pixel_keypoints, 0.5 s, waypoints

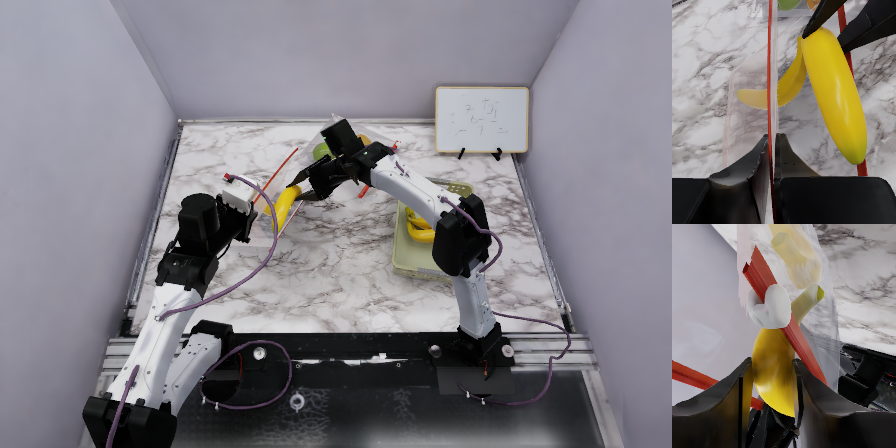R -97 -84 920, -70 20 69, 47 85 23, 31. L -195 -27 851, 38 -54 75, 89 45 -13, 2. Camera 951, 1 -49 -87

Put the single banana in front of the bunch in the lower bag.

R489433495451433495463467499 L384527501419485502413480501
